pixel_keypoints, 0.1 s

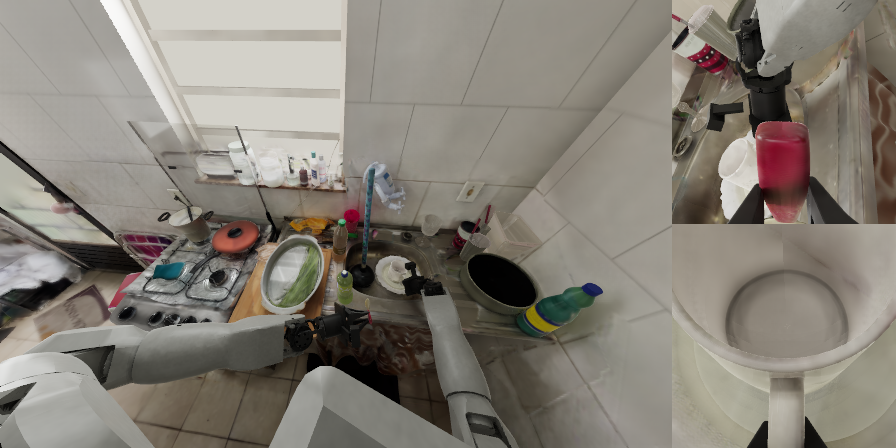R 335 283 916, -18 11 98, 96 -19 20, 11. L 93 288 584, 92 -3 39, 7 99 -11, 18. Base. Head 25 46. Camera 800, 0 -71 -70

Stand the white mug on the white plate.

R583593499563587497573582502 L494651500530642502529633499 B500500500
